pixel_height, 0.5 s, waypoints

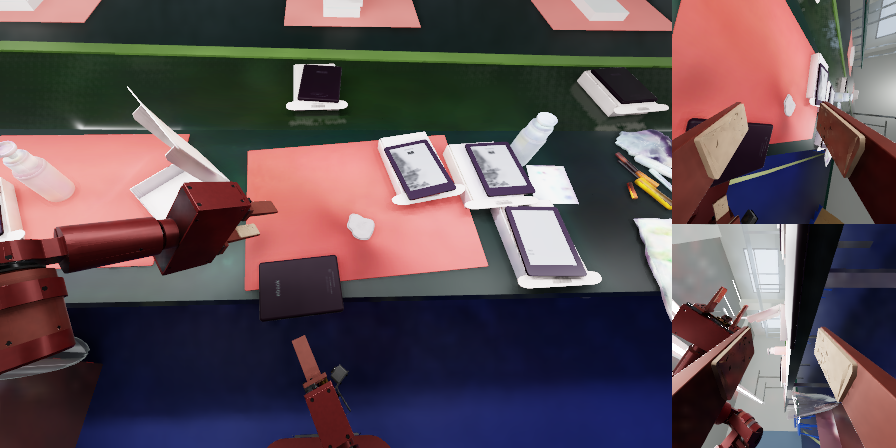R -43 545 65, -44 0 90, 0 100 0, 48. L -116 416 245, 58 62 52, 58 -77 27, 53. Base. Head 0 60. Camera 560, 2 87 50, 100 -3 0

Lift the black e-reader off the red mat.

R303348015500500500498 L253209174502510462491 B500500500
